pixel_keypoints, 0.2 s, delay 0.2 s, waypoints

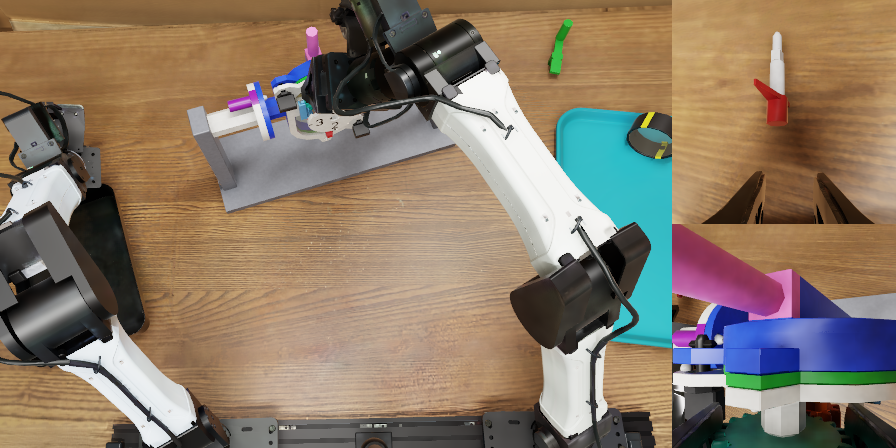R -12 -174 742, -52 -5 85, 85 -12 52, 59. L -454 -104 955, -38 -19 91, 92 -4 38, 25. Camera 908, -2 -33 -94

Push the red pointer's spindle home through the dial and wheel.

R546278497471302502514302493 L228409518244397514219397516
